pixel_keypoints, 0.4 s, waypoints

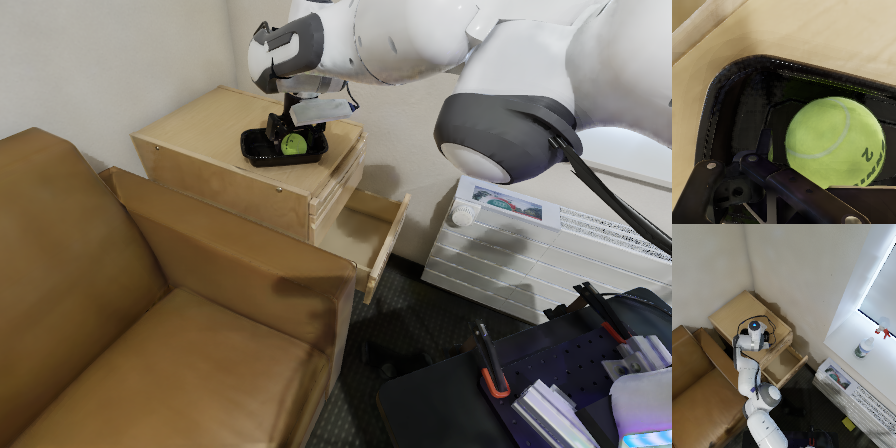R -109 -199 846, -20 61 77, -86 27 -44, 88. Camera 504, 6 -70 -71

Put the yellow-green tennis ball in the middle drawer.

R463330511475384512438394511
